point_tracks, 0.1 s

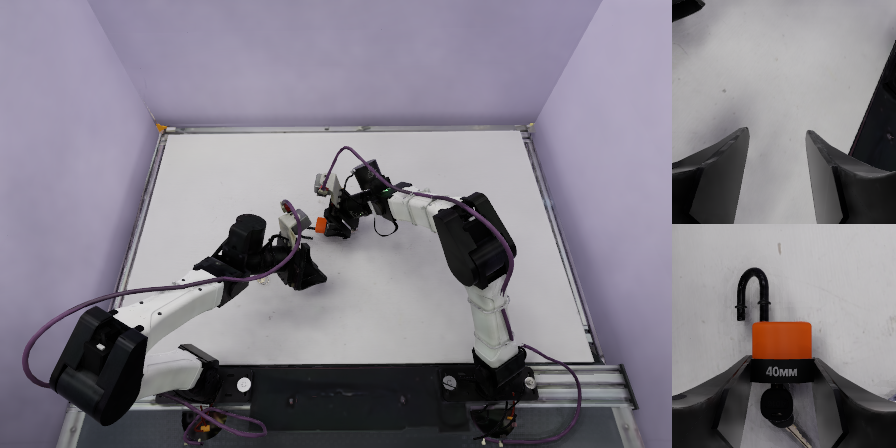R -19 1 1052, -80 23 55, 15 -81 56, 46. L -41 103 903, 86 -2 52, 48 38 -79, 43. Camera 953, -2 -51 -86
0: (368.3, 213.0, 0.987)
1: (326.7, 235.2, 1.034)
2: (330.7, 214.3, 1.071)
10: (266.2, 275.2, 0.841)
11: (324.2, 277.5, 0.878)
12: (311.3, 264.0, 0.928)

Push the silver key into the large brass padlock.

0: (348.3, 208.1, 0.993)
1: (312.4, 220.1, 1.067)
2: (315.0, 213.9, 1.078)
10: (258.7, 278.3, 0.840)
11: (315.0, 278.6, 0.891)
12: (300.1, 265.7, 0.936)
